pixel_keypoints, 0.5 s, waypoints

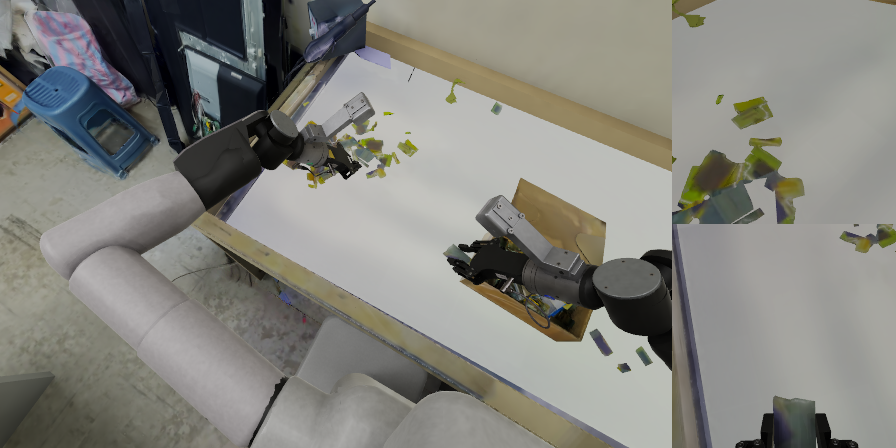R 238 60 595, -42 -8 90, 69 -67 26, 29. L 50 -145 767, 62 3 79, 37 87 -33, 2. Camera 747, 1 -35 -94

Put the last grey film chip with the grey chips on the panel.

R782589529709557537717550521 L489398500523420498518405502
